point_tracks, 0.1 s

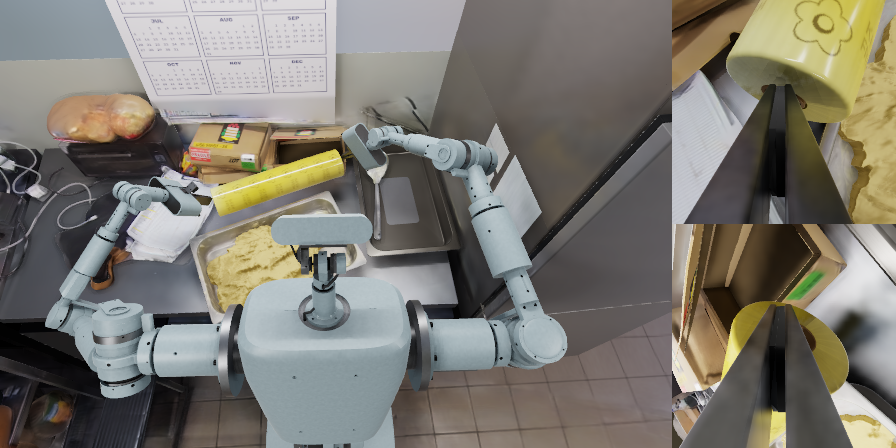R 30 -247 1439, -48 5 88, 60 75 28, 0. L -433 -78 1333, 43 3 90, 71 61 -36, 0. Camera 1271, 1 -53 -85
0: (362.2, 148.5, 1.334)
1: (342.8, 153.5, 1.436)
2: (346.0, 157.9, 1.442)
10: (178.7, 197.5, 1.224)
11: (208.7, 202.6, 1.329)
12: (205.1, 199.1, 1.336)

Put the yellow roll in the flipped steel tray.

0: (361.6, 149.2, 1.332)
1: (342.1, 153.6, 1.435)
2: (345.3, 158.0, 1.440)
10: (179.2, 197.0, 1.222)
11: (209.1, 202.2, 1.326)
12: (205.6, 198.7, 1.334)
